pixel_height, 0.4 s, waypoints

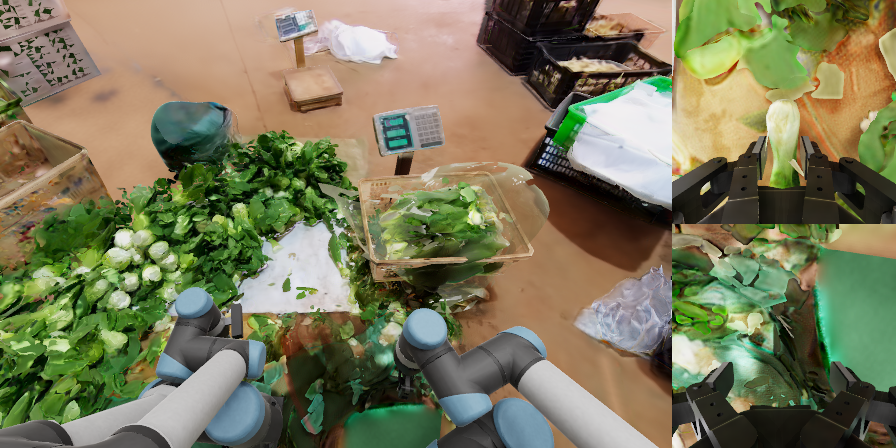R 160 863 228, 0 100 0, -17 0 -99, 85. L -341 956 329, 0 100 0, 23 0 -97, 30. Camera 987, -1 77 64, 100 1 0

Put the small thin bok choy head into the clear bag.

R402371124500500500501 L226345048500500500470
